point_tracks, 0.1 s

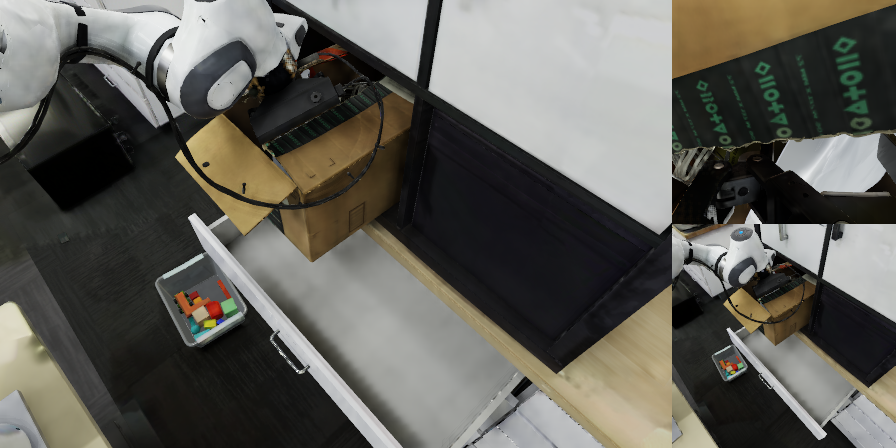R -56 -177 844, 25 30 92, -90 43 10, 77. Camera 815, -3 -57 -82
0: (282.2, 90.2, 0.733)
1: (329.3, 115.5, 0.839)
2: (282.4, 139.5, 0.849)

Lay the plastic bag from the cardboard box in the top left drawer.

0: (282.7, 87.6, 0.739)
1: (317.5, 119.9, 0.848)
2: (289.1, 129.8, 0.854)
